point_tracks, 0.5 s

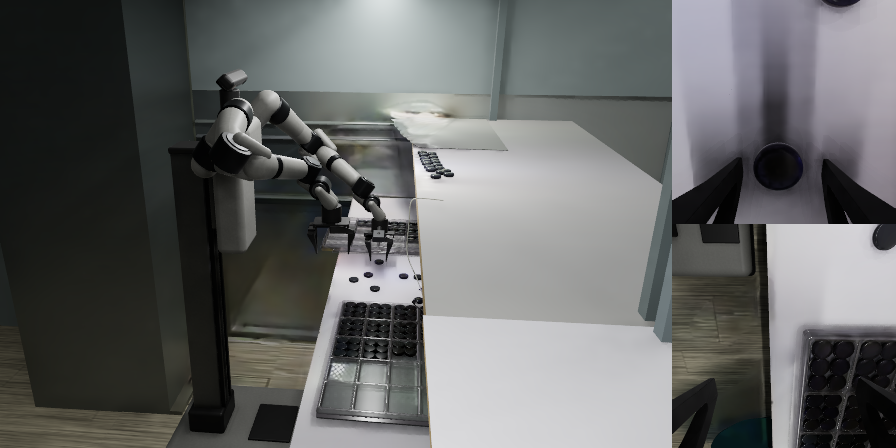R -10 75 1714, 3 94 34, 100 1 -10, 89. L 146 116 2031, -3 99 15, -99 -4 9, 49. Camera 826, 0 -94 -34
0: (331.4, 210.5, 1.674)
1: (314.0, 249.6, 1.719)
2: (351.3, 250.0, 1.709)
10: (379.8, 223.3, 2.013)
11: (368.4, 257.4, 2.034)
12: (388.6, 258.3, 2.027)

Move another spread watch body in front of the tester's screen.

10: (379.8, 225.2, 2.015)
11: (368.6, 259.2, 2.037)
12: (389.0, 260.0, 2.030)
